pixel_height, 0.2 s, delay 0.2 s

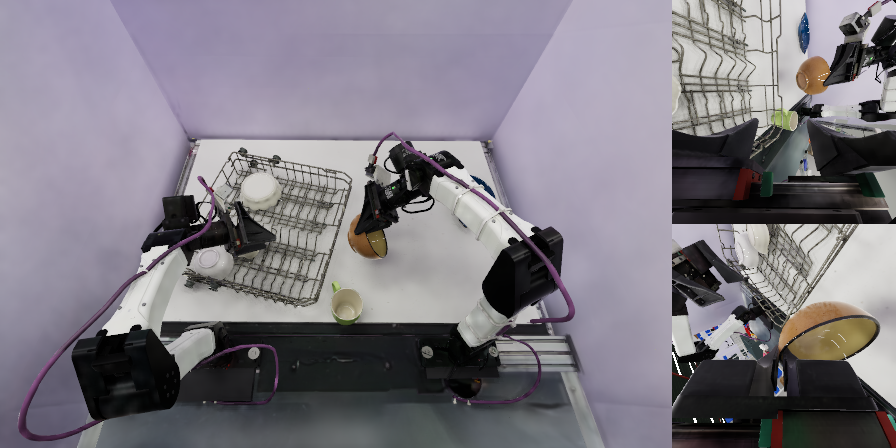R 59 640 365, -73 68 -8, 67 73 14, 7. L -176 664 348, 82 40 42, 49 -86 -15, 83. Camera 857, 0 86 51, 100 0 0

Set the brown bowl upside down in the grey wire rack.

R341214277497497537493 L280231229498510469501
